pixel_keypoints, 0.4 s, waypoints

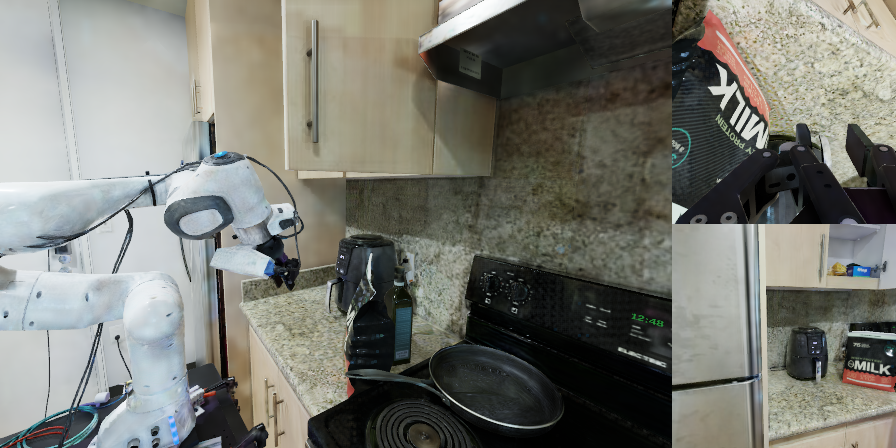R -129 150 692, 21 78 59, -90 -9 44, 32. Camera 558, 0 -99 -14

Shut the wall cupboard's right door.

R435535378462587416446583405
